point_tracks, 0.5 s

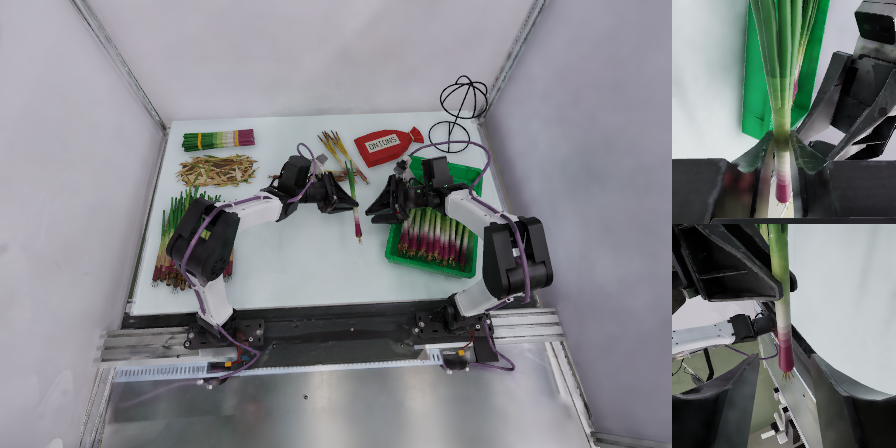R 99 -27 929, -90 9 44, 43 40 81, 42. L 45 -57 964, 87 -5 49, 42 -44 -79, 13. Camera 963, -1 -45 -89
0: (417.5, 209.3, 0.877)
1: (368.8, 208.9, 0.904)
2: (376.9, 218.9, 0.955)
10: (313.3, 204.4, 0.905)
11: (354.9, 200.7, 0.951)
12: (349.5, 206.4, 0.977)

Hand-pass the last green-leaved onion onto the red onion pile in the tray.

0: (405.5, 211.3, 0.889)
1: (357.7, 211.8, 0.915)
2: (366.2, 220.8, 0.966)
10: (313.3, 204.4, 0.905)
11: (354.7, 200.9, 0.952)
12: (349.6, 206.3, 0.976)
